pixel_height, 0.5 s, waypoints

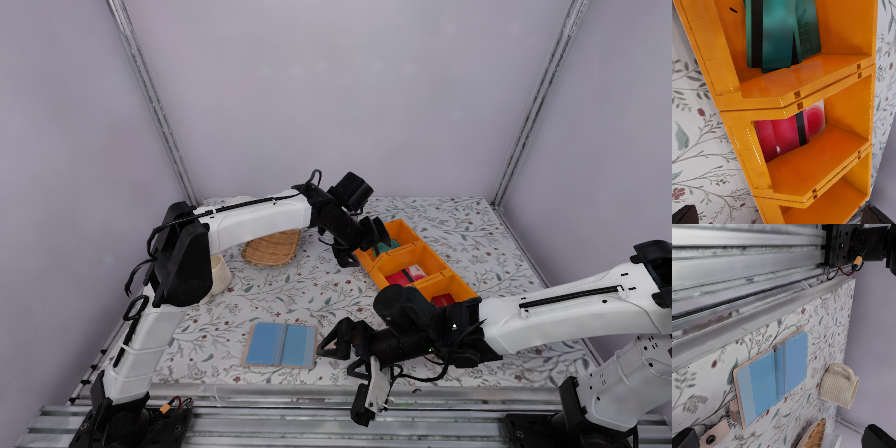R -4 549 259, -80 60 6, -60 -80 4, 89. L 82 524 516, 55 81 21, 80 -58 14, 89. Camera 666, -1 64 77, 100 1 0

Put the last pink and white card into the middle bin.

done
